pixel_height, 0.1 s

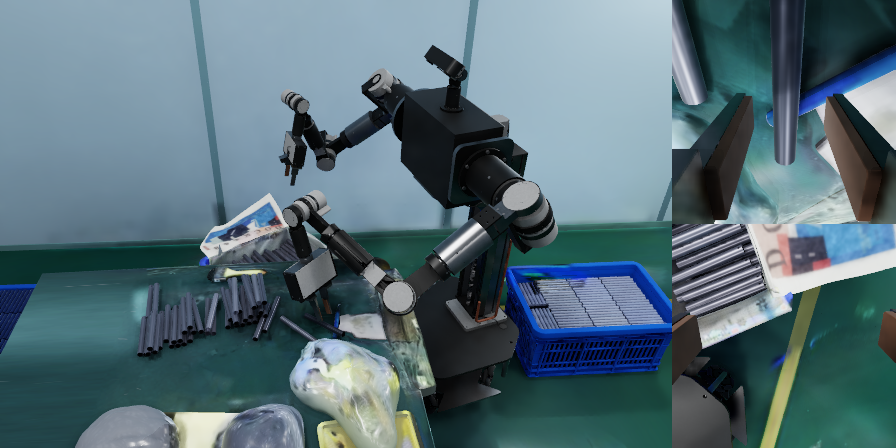R -179 1149 1998, -19 98 -10, -33 4 94, 74. L -34 1108 1190, 26 94 -22, 65 0 76, 30. Camera 1674, 0 56 83, 100 0 0

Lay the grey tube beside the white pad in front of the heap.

L324314564500500500500
